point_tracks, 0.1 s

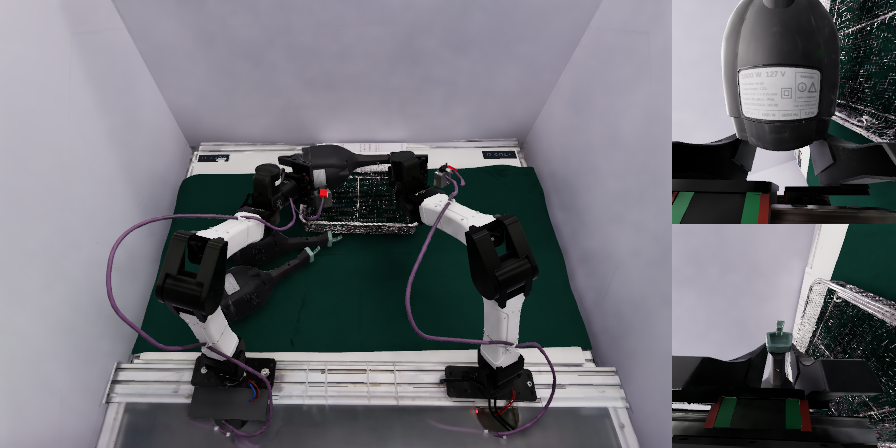R 167 -177 1050, 18 -57 80, 12 82 56, 35. L -102 -150 1033, 51 -52 68, 5 81 58, 73. Camera 964, -4 -54 -84
0: (393.0, 181.4, 0.954)
1: (395.1, 151.8, 1.035)
2: (395.7, 169.8, 1.066)
10: (271.7, 189.7, 0.952)
11: (300.9, 184.6, 1.060)
12: (297.3, 154.3, 1.006)

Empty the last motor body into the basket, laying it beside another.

0: (389.1, 172.2, 0.945)
1: (394.2, 140.0, 1.013)
2: (393.7, 145.9, 1.028)
10: (267.8, 178.7, 0.931)
11: (298.5, 160.7, 1.014)
12: (297.0, 145.3, 0.974)
